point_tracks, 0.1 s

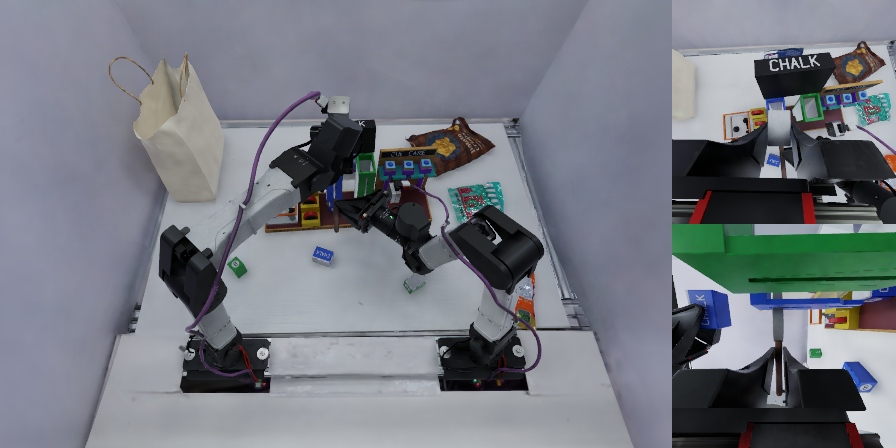R 11 -49 926, -76 -56 32, 0 50 87, 12. L -2 -156 862, 9 -48 87, 100 3 -8, 32. Camera 954, 0 -49 -87
0: (379.1, 232.0, 0.887)
1: (340.6, 200.9, 0.912)
2: (340.5, 207.9, 0.940)
10: (329.8, 175.4, 0.757)
11: (346.3, 156.8, 0.860)
12: (324.1, 156.4, 0.864)

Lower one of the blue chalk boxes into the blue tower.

0: (379.1, 232.0, 0.887)
1: (340.6, 202.2, 0.917)
2: (340.5, 206.6, 0.934)
10: (336.0, 164.3, 0.772)
11: (342.0, 141.0, 0.870)
12: (325.7, 142.9, 0.871)
